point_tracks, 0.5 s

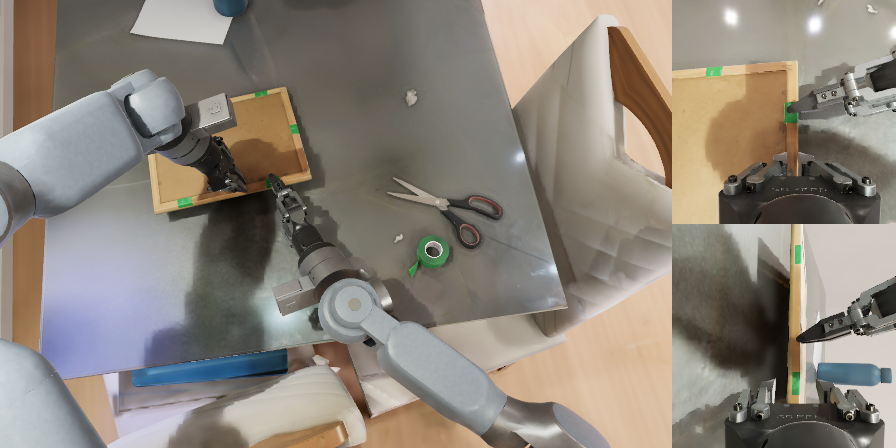R -106 -63 1157, -43 -66 62, -11 -64 -76, 45. L -160 -65 1148, 30 29 91, 24 90 -37, 13. Camera 1110, 0 -37 -93
0: (302.8, 233.8, 1.083)
1: (278.3, 200.3, 1.181)
2: (271.7, 174.7, 1.132)
10: (210.0, 159.7, 1.039)
11: (244.7, 194.6, 1.142)
12: (241.0, 177.9, 1.154)

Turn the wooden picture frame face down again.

0: (299.0, 225.8, 1.096)
1: (275.2, 193.2, 1.194)
2: (268.8, 168.0, 1.146)
10: (210.0, 159.5, 1.039)
11: (244.0, 191.2, 1.144)
12: (241.8, 181.0, 1.152)
